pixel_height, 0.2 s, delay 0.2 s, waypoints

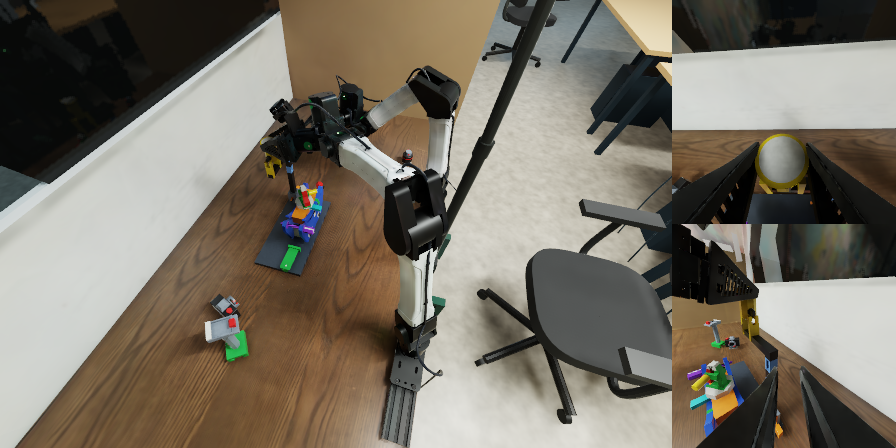R -102 532 775, -84 0 -54, -54 -9 84, 23. L -173 461 631, -93 27 27, 29 5 95, 45. Camera 782, 0 79 62, 100 0 0

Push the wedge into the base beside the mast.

R303133251499501499501 L270144316497500501488
